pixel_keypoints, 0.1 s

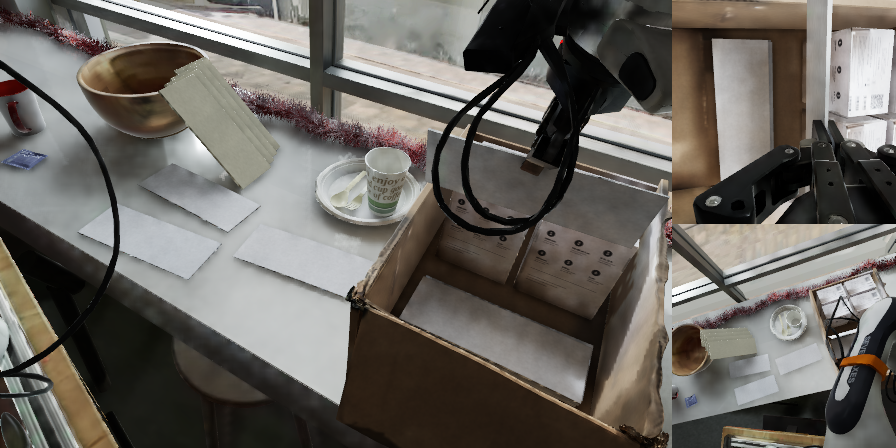R 222 -69 506, -2 48 88, 49 -76 43, 4. Camera 603, 2 -74 -68

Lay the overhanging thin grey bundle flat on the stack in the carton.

R774324519708447514712428512
